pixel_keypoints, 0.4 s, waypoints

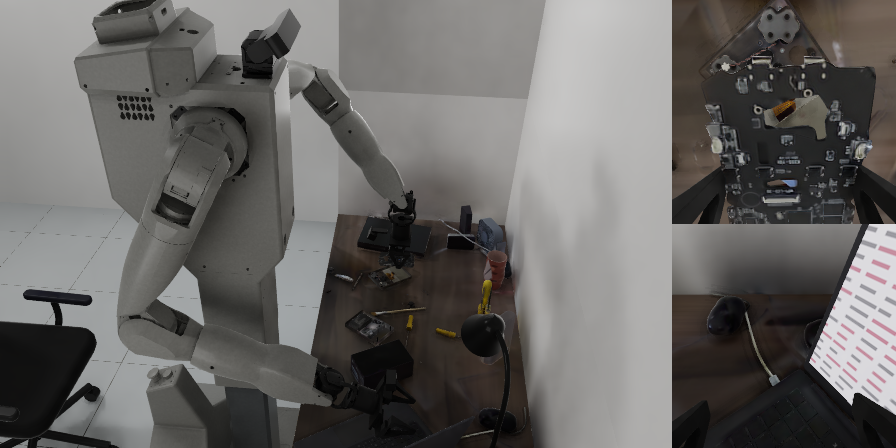R 175 452 1499, 93 35 11, -11 56 -82, 89. L 204 112 2055, 0 83 55, 16 -54 82, 74. Base. Camera 1334, 0 -83 -56

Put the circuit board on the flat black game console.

R527761500 L572468557572502552567523558 B500500500
